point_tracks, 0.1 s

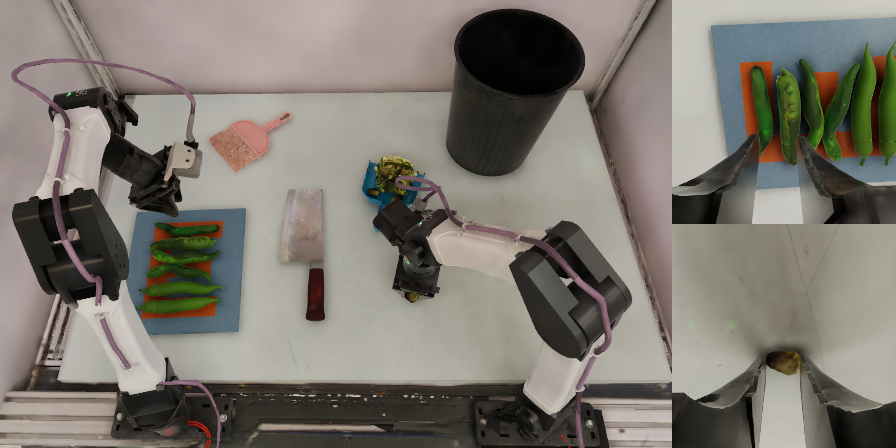R 146 129 1027, 9 28 96, 96 21 -16, 23. L -292 -38 981, 59 43 69, -1 85 -52, 26. Camera 968, -2 -51 -86
0: (415.6, 279.8, 0.913)
1: (401.3, 288.6, 1.031)
2: (423.7, 293.9, 1.024)
10: (118.8, 170.8, 0.898)
11: (173.6, 214.0, 0.969)
12: (177.9, 193.0, 0.992)

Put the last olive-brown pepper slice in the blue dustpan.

0: (414.1, 262.8, 0.885)
1: (403.7, 270.9, 1.003)
2: (421.0, 275.1, 0.998)
10: (119.0, 170.9, 0.898)
11: (173.8, 214.0, 0.969)
12: (178.0, 193.0, 0.992)
